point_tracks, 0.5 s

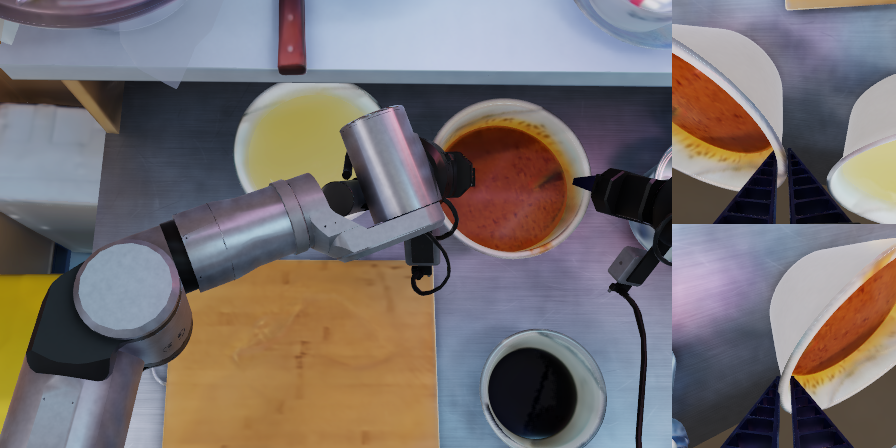R 333 -53 892, -36 -15 92, -90 -18 -38, 12. L 128 -70 895, 26 -5 96, -97 0 26, 12. Camera 973, 0 -26 -97
0: (653.4, 194.1, 0.782)
1: (591.0, 187.0, 0.899)
2: (573.0, 182.1, 0.886)
10: (418.1, 169.8, 0.779)
11: (418.7, 172.6, 0.899)
12: (442.2, 172.1, 0.891)

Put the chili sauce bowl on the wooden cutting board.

0: (654.3, 189.7, 0.777)
1: (587.9, 180.7, 0.891)
2: (576.6, 177.7, 0.883)
10: (419.6, 167.0, 0.774)
11: (425.0, 169.0, 0.892)
12: (439.9, 168.6, 0.887)
